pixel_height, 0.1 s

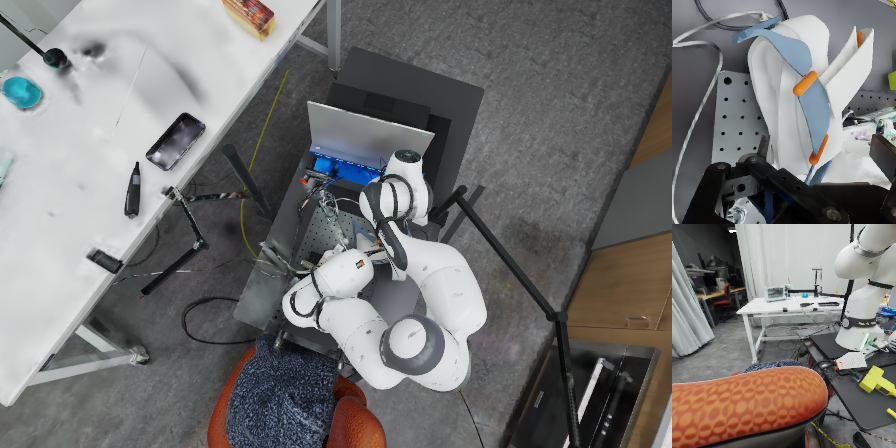R 155 1159 259, -7 91 -40, -15 -41 -90, 88. Camera 1273, 0 97 25, 100 0 0

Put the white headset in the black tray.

R383239095500499500499
